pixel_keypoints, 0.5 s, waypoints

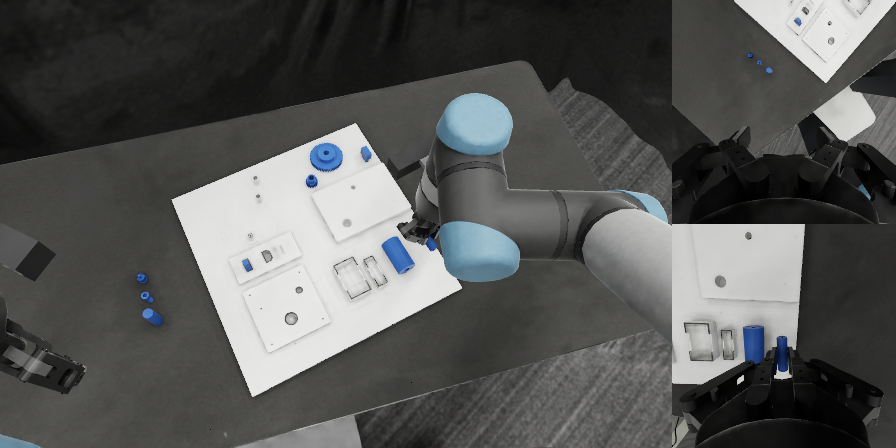R 149 14 771, -1 43 90, 86 -46 22, 14. L -293 129 463, 0 45 89, 91 37 -19, 85. Camera 774, 0 -43 -90

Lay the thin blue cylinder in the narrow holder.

R549505466536556474547549469 L127647499245729500165663498
